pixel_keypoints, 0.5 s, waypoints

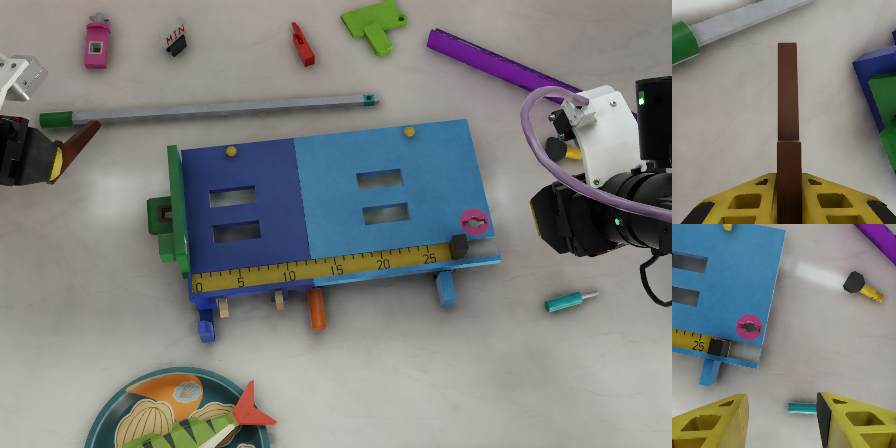R 214 -19 763, -22 -7 97, 93 -32 19, 34. L -306 -63 888, 53 18 83, 82 14 -56, 9. Camera 859, 4 -41 -91

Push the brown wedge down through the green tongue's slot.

R808480500704484500759454501 L127362459237395457225406452
